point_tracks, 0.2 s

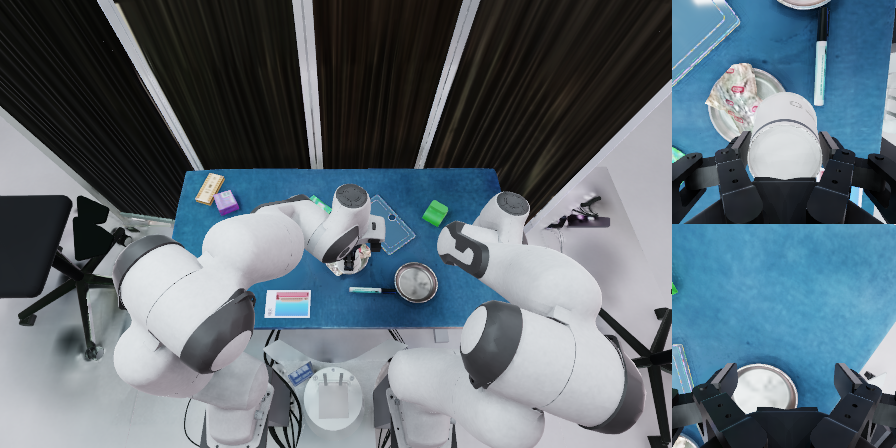R 376 107 1138, -1 46 89, 49 78 -40, 85. L 37 89 1140, 1 46 89, -3 89 -46, 58. Camera 1199, 1 -48 -88
0: (480.6, 243.6, 1.031)
1: (455.6, 246.5, 1.158)
2: (478.2, 276.1, 1.117)
10: (349.7, 237.0, 1.033)
11: (348.6, 267.7, 1.122)
12: (349.1, 242.5, 1.158)

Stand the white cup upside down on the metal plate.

0: (513.1, 249.8, 1.008)
1: (483.3, 251.6, 1.135)
2: (508.0, 281.8, 1.096)
10: (384.5, 239.3, 1.035)
11: (380.1, 270.6, 1.122)
12: (379.3, 245.6, 1.159)
